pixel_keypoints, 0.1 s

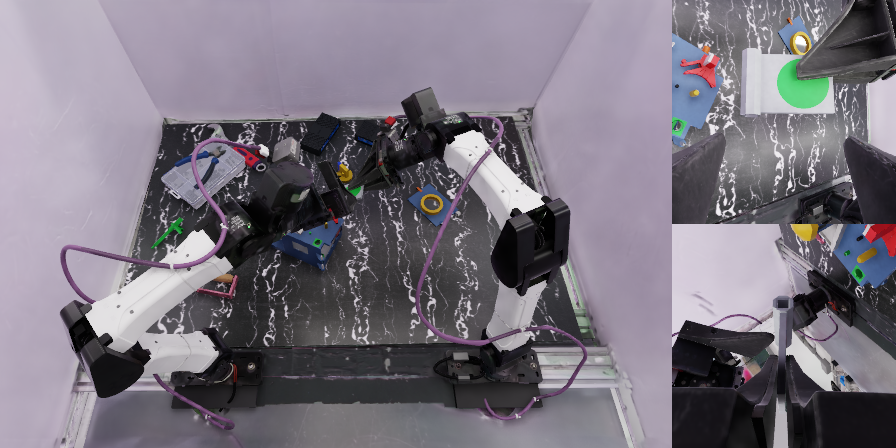R 40 -80 848, -85 32 42, 52 61 60, 5. L -8 -38 794, 43 -38 82, 79 -27 -54, 86. Camera 962, -1 -50 -87

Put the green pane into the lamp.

R572409500517438502521447498 L466504499519455498474481501
